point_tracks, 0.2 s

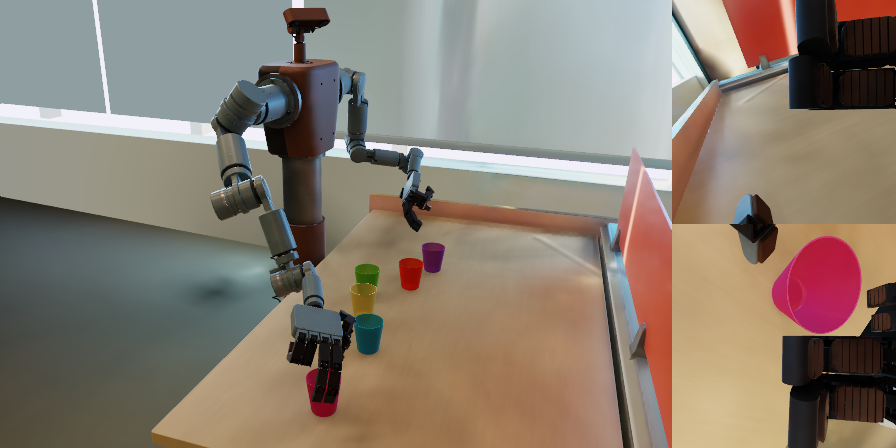R -28 334 1310, -15 91 38, 29 -32 90, 113, tips -76 -53 120, -109 -178 111, -86 -194 105, -14 -82 62, 6 -92 53. L 361 -49 2339, 88 45 13, -9 44 -89, 146, tips -81 47 121, -118 210 87, -92 222 82, -12 83 61, 8 92 53. Base. Head -31 54. Camera 842, 0 -94 -34
0: (331.3, 330.2, 1.265)
1: (313.4, 394.3, 1.250)
2: (332.4, 360.7, 1.370)
3: (-0.076, -0.053, 0.120)
4: (-0.109, -0.178, 0.111)
5: (-0.086, -0.194, 0.105)
6: (-0.014, -0.082, 0.062)
7: (0.006, -0.092, 0.053)
10: (401.6, 197.5, 2.323)
11: (429.5, 220.7, 2.264)
12: (427.4, 202.8, 2.413)
13: (-0.081, 0.047, 0.121)
14: (-0.118, 0.210, 0.087)
15: (-0.092, 0.222, 0.082)
16: (-0.012, 0.083, 0.061)
17: (0.008, 0.092, 0.053)
base: (0.000, 0.000, 0.000)
head: (-0.544, 0.949)

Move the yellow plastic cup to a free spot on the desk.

0: (330.5, 324.9, 1.263)
1: (312.4, 389.4, 1.247)
2: (332.0, 355.4, 1.370)
3: (-0.075, -0.053, 0.120)
10: (401.7, 197.5, 2.323)
11: (429.5, 220.6, 2.264)
12: (427.4, 202.8, 2.413)
head: (-0.543, 0.947)
